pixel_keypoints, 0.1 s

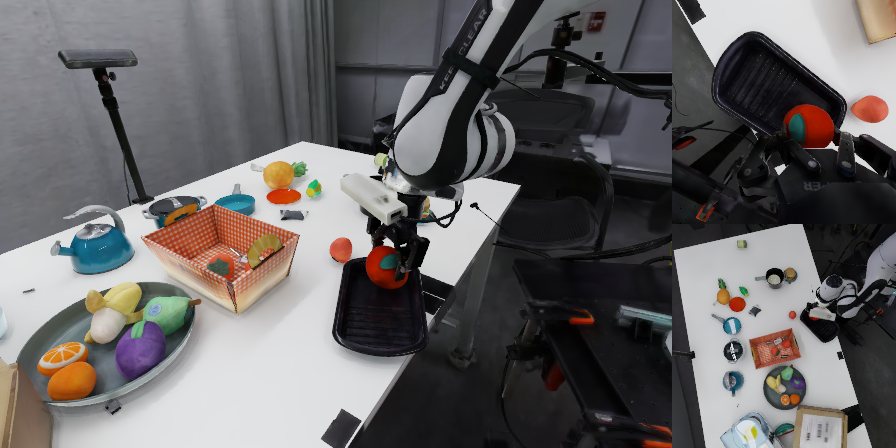R 98 81 680, -14 87 48, -50 -48 72, 71. Camera 459, -2 -87 -49

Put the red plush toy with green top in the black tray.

R559483522552575543537552500
